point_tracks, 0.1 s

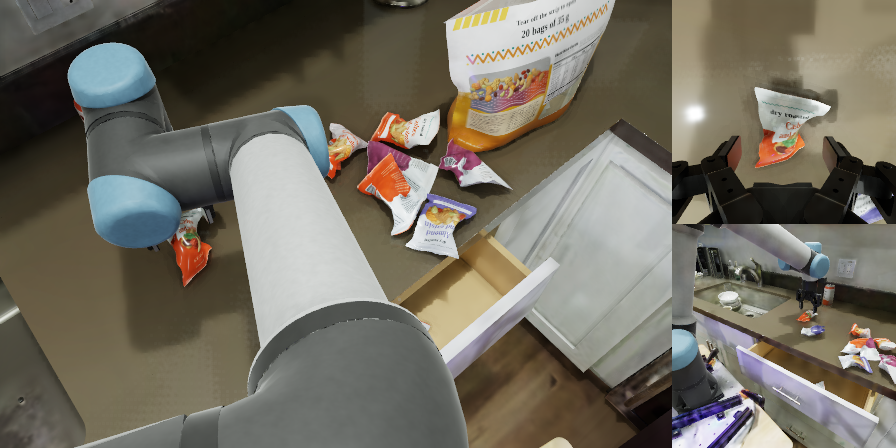R -215 7 801, 1 52 85, 84 -47 28, 73. Camera 746, -1 -52 -85
0: (157.1, 177.9, 0.699)
1: (149.3, 244.9, 0.788)
2: (211.0, 213.3, 0.814)

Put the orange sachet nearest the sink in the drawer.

0: (160.8, 186.7, 0.713)
1: (152.7, 251.7, 0.803)
2: (213.3, 220.5, 0.829)
